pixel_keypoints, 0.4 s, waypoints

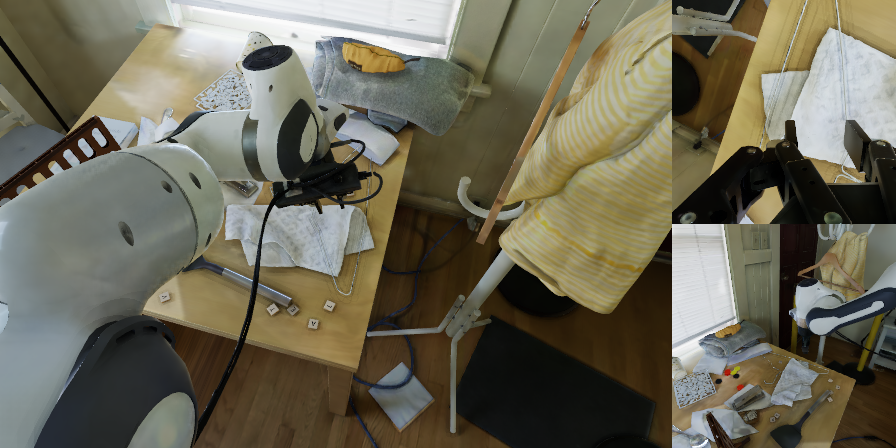R -11 -38 839, 23 52 82, -97 23 12, 40. Camera 868, 1 -52 -85

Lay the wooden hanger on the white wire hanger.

R470401424526448398495463434
